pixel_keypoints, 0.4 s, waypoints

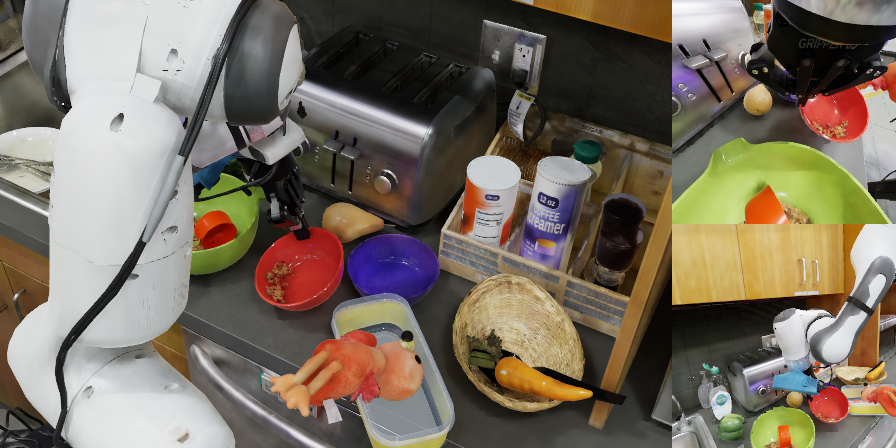R -51 10 1299, 34 74 57, -11 64 -76, 3. Camera 978, 0 -74 -68

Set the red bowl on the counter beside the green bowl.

R445414497454516492452525493
